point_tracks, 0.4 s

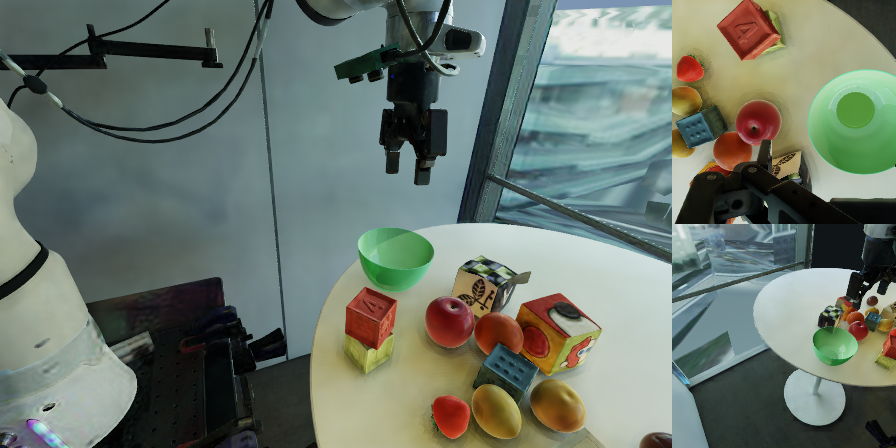R 109 -72 505, -3 94 33, -31 -32 89, 87. Camera 429, 2 -87 -48
0: (412.4, 98.0, 0.465)
1: (423.2, 186.2, 0.457)
2: (388.8, 173.0, 0.553)

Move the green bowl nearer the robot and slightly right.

0: (384.9, 142.7, 0.627)
1: (397.8, 207.7, 0.621)
2: (372.4, 195.5, 0.715)
